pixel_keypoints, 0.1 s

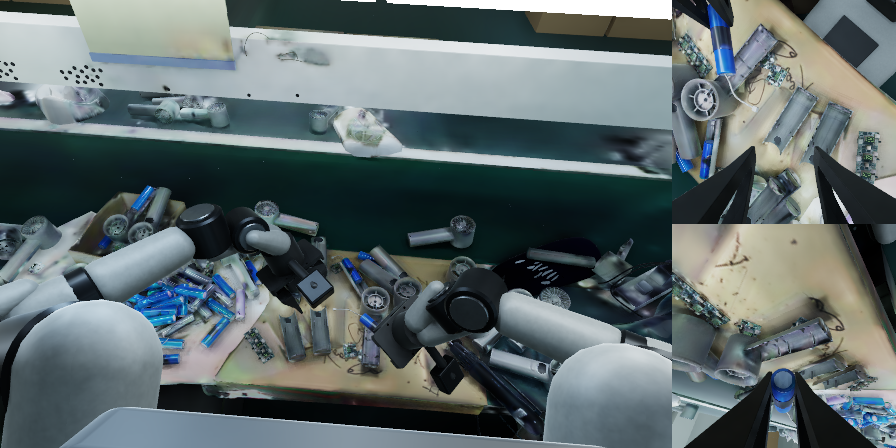R 88 195 742, -27 34 90, -70 57 -43, 17. L -47 131 749, 34 74 58, -77 58 -28, 45. Camera 758, 3 -68 -73

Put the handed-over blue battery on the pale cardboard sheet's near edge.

R572643487545650484537663494 L443532500465628482493586489
